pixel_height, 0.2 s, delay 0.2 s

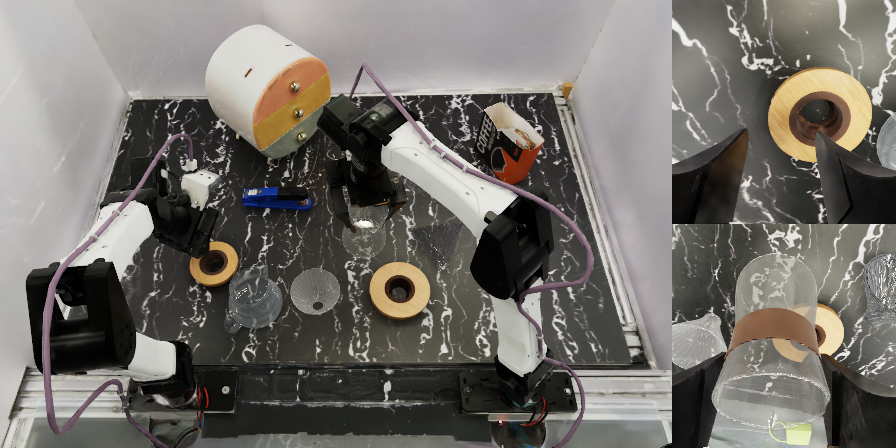R 29 774 491, -6 98 21, 97 1 23, 71. L -318 877 494, 21 89 40, 89 -1 -45, 53. Camera 952, -3 85 52, 100 4 0

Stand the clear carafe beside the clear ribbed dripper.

R343223128489497495459 L195243075500500500499
